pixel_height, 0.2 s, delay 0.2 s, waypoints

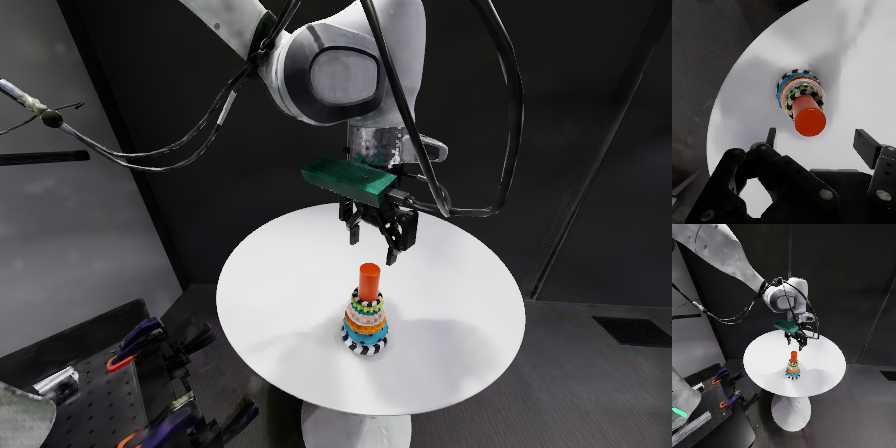R 63 256 354, 0 100 0, -69 0 73, 82. Camera 488, -1 48 87, 100 1 0

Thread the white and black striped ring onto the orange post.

done
